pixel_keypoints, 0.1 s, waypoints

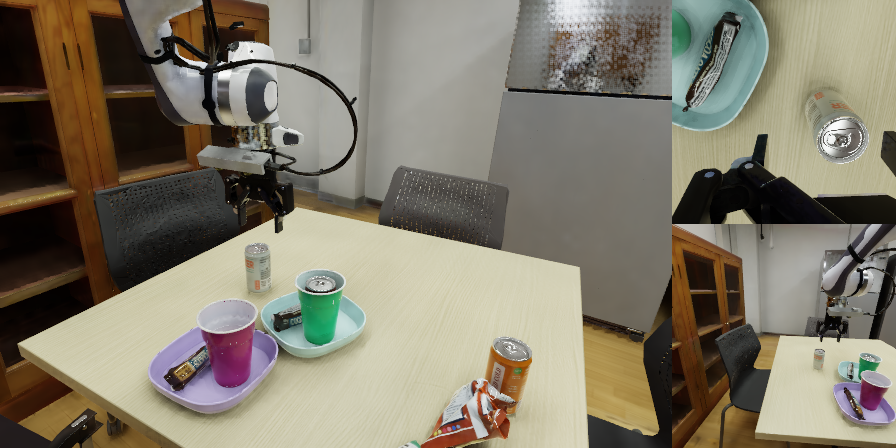R -156 8 826, -2 92 38, -93 -17 34, 82. Camera 481, 2 -93 -36

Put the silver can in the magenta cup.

R418424554440511550402499546
